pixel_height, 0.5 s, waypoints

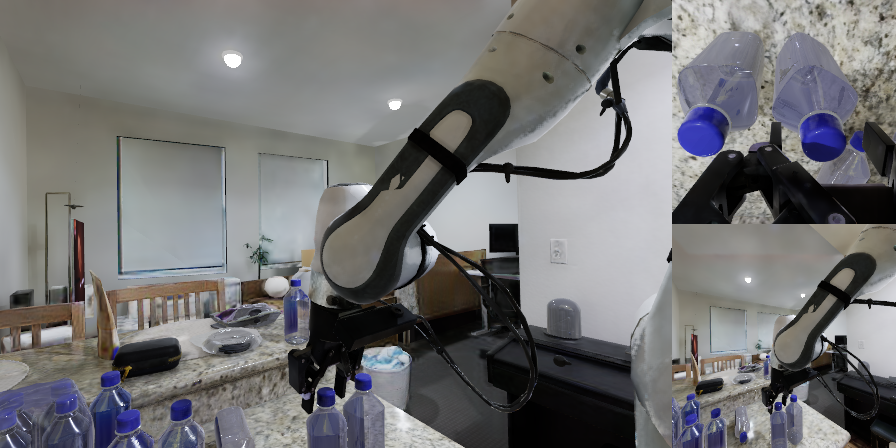R -25 276 531, -13 98 15, -75 0 -66, 62. Camera 444, 0 -1 100, 100 2 0

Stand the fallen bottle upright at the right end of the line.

R322369216499502500499
